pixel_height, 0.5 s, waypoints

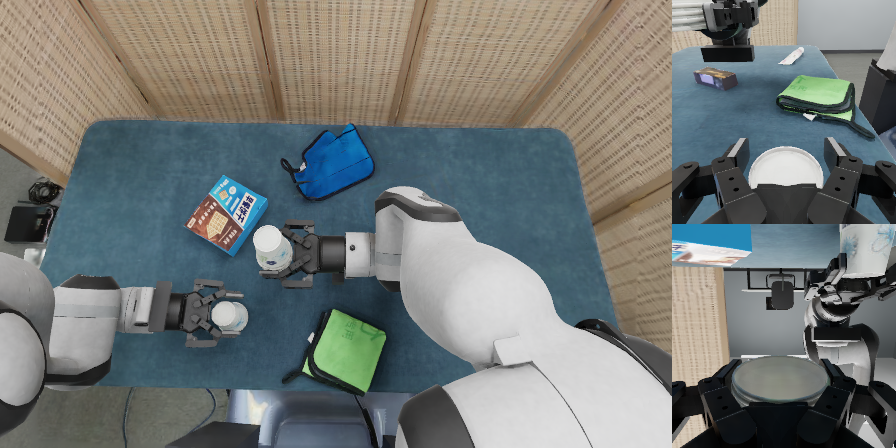R -123 700 205, -100 1 0, 0 0 -100, 70. L -197 798 99, 95 32 0, 0 0 -100, 67. Camera 873, 2 93 36, 100 -2 0

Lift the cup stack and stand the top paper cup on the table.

R267254174 L227306140500500504502
